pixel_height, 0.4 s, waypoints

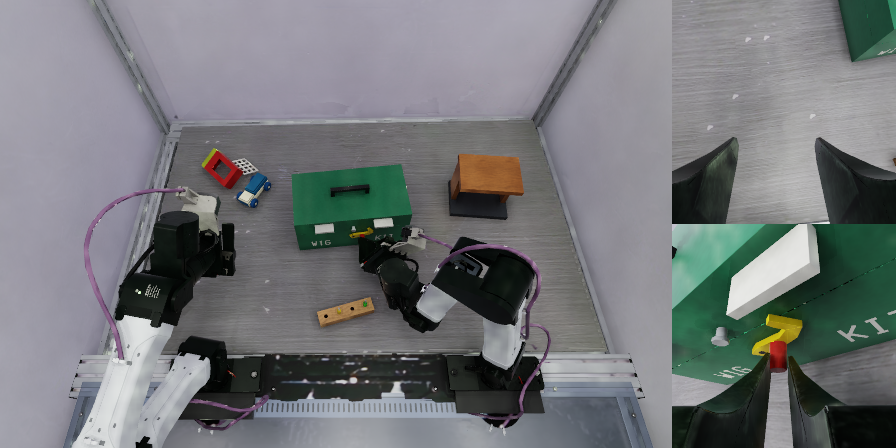R 49 887 459, -24 16 96, 75 66 8, 13. L -259 744 366, 6 65 76, 100 1 -9, 56. Camera 955, -2 87 50, 100 2 0

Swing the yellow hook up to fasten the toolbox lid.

R364240074503501474487 L219252211500500500499
